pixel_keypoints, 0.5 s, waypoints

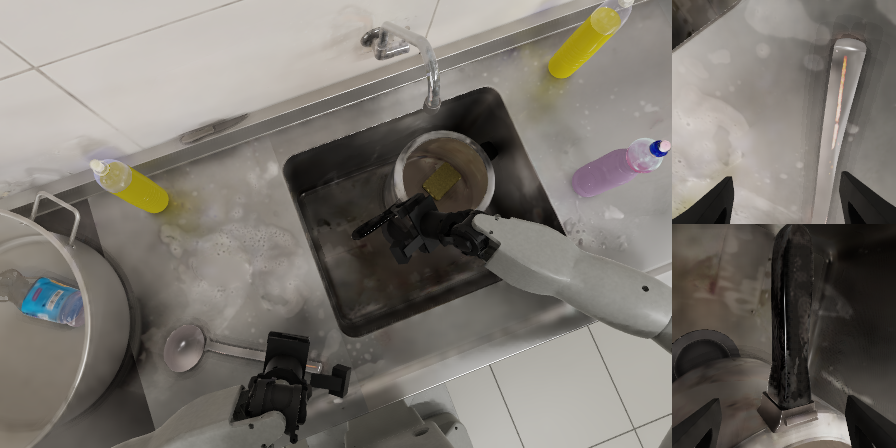R 150 -8 980, -49 -11 87, -49 -78 -38, 69. L -84 229 777, -4 -3 100, -16 99 2, 58. Camera 1197, 0 -16 -99

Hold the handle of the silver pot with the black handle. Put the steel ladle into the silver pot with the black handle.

R601513506571524505554475499 L460758501462758498471689505
